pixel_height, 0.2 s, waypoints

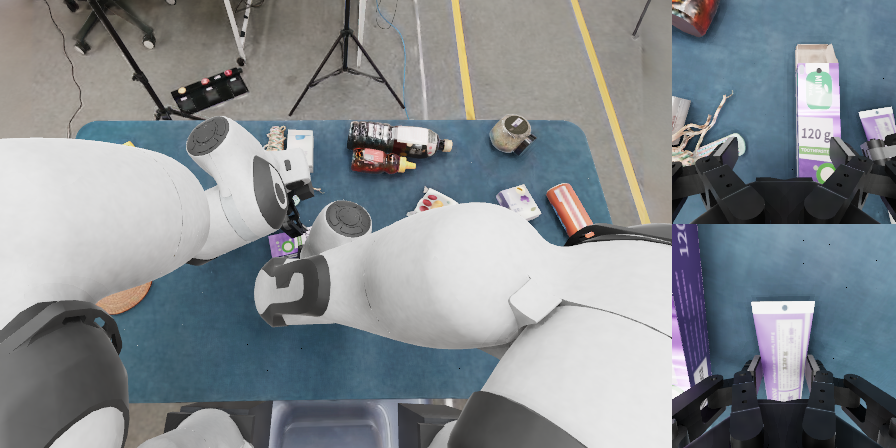R -58 808 173, -24 97 -9, 38 1 -92, 40. L -77 731 319, 29 95 7, 23 0 -97, 85. Camera 831, 1 93 37, 100 -1 0

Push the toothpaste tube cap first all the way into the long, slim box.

R310281056500500500460 L299211100500500500500
